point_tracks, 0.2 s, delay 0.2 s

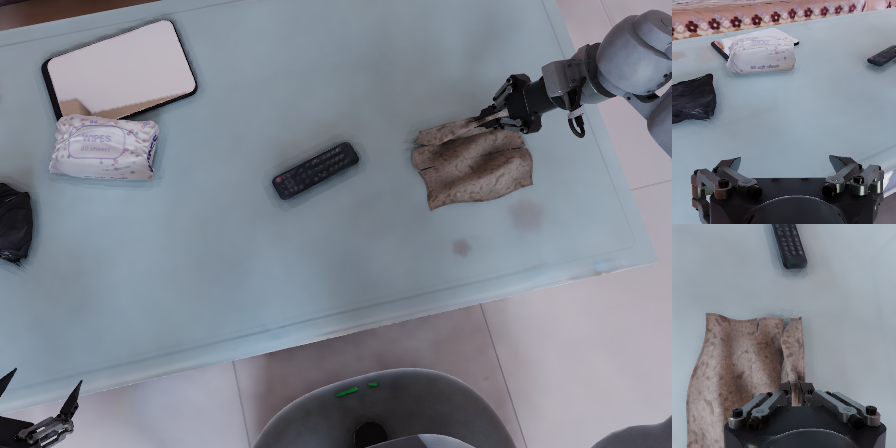R 238 -169 978, -47 14 87, -26 -97 1, 9. L -416 221 842, 14 -59 80, 98 17 -4, 97. Camera 960, 0 -29 -96
0: (533.0, 100.1, 0.873)
1: (480.6, 131.4, 0.977)
2: (476.2, 114.9, 0.978)
10: (-2.5, 452.1, 0.746)
11: (86.5, 384.5, 0.839)
12: (8.6, 369.7, 0.844)

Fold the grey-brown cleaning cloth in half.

0: (555.7, 146.9, 0.840)
1: (493.0, 153.7, 0.943)
2: (491.0, 141.6, 0.938)
